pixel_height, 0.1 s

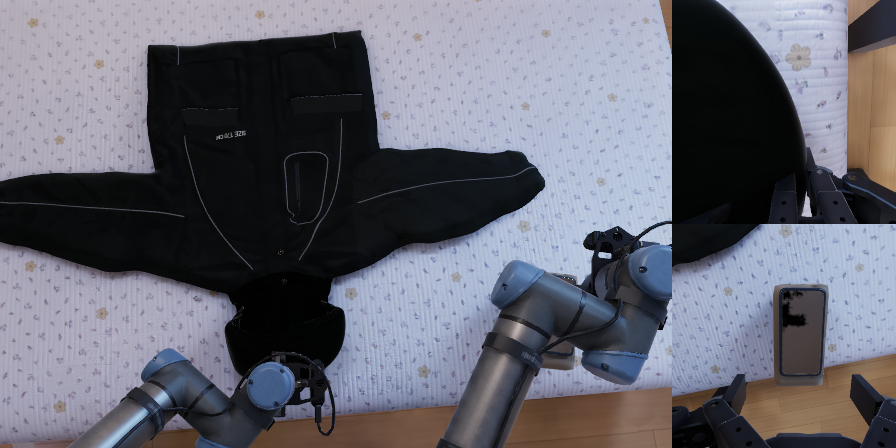R 456 1169 165, 0 100 0, 99 0 -13, 87. L -91 1421 30, 0 100 3, 3 3 -100, 9. Camera 1497, 2 97 26, 100 -2 0

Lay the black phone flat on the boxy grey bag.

R577303328500500500501 L281388064498500500491
